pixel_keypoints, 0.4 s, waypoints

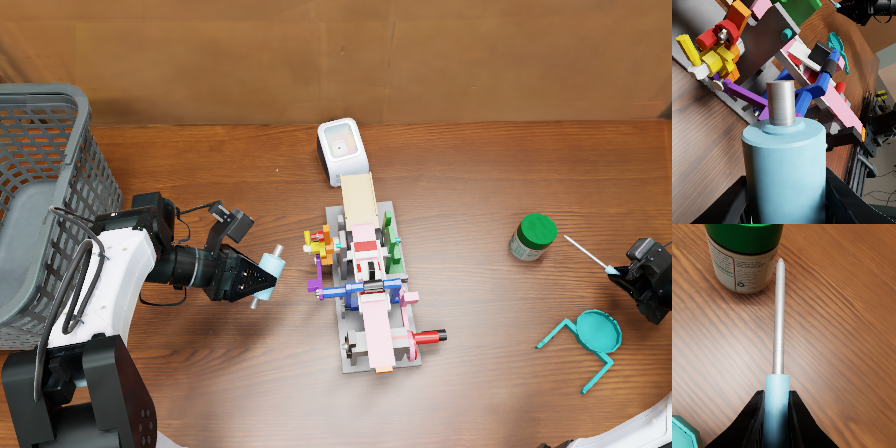R 513 93 847, -38 -22 90, 71 -69 13, 13. L -115 85 738, 84 19 51, 48 20 -86, 38. Camera 866, -1 -48 -88

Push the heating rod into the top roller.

R835576479762544478768531472 L353563500433587506423573494
